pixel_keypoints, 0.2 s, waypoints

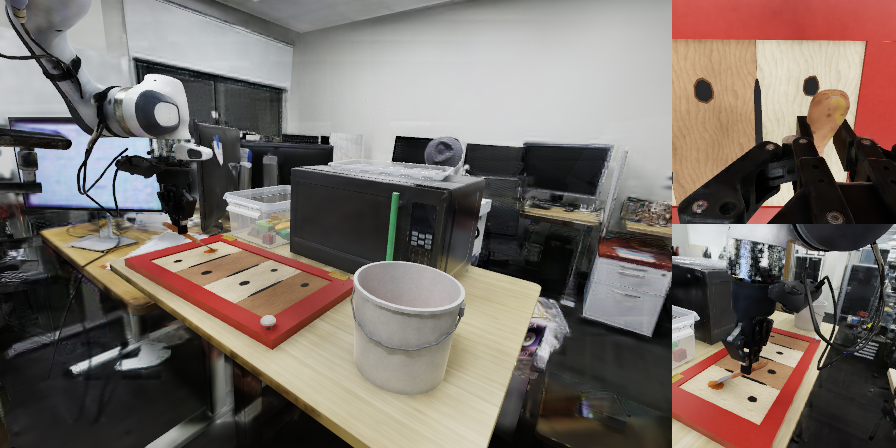R -390 10 809, -3 96 29, -82 -19 54, 23. Camera 354, 5 -96 -27

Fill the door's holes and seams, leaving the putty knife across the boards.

R341435506348506513343504498
